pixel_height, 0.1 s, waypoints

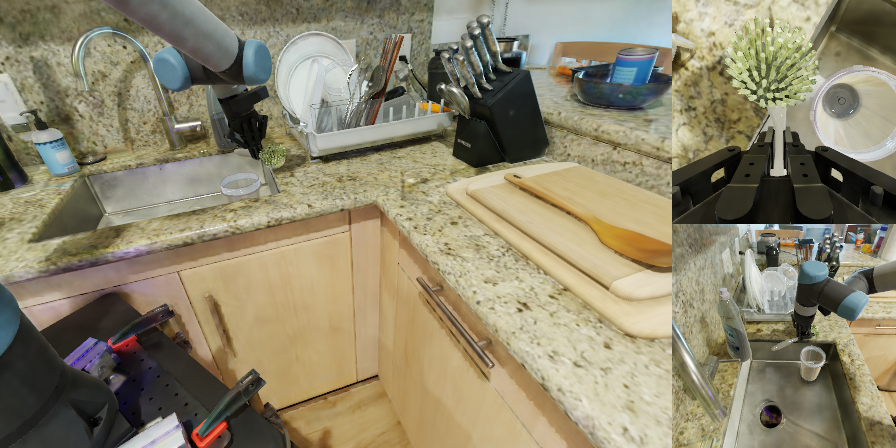R -228 303 842, 18 98 8, -66 18 -73, 7. Camera 509, -3 54 84, 100 6 0

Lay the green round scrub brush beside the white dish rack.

R280155210511548496493
